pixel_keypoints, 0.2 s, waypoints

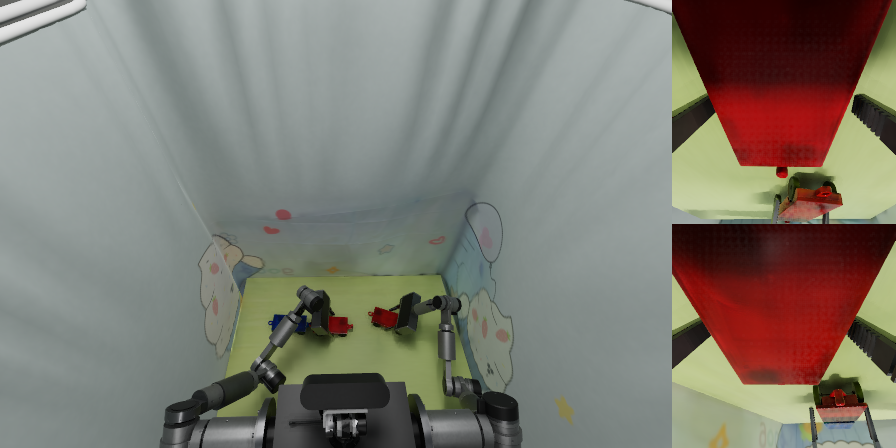R 242 433 1264, -45 47 76, -32 71 -62, 91. L -16 448 1246, 34 63 69, 4 -75 66, 92. Camera 1271, 0 -66 -75

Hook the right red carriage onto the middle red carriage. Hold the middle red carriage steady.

R570634501554631494551655509 L486634502497638493496663511
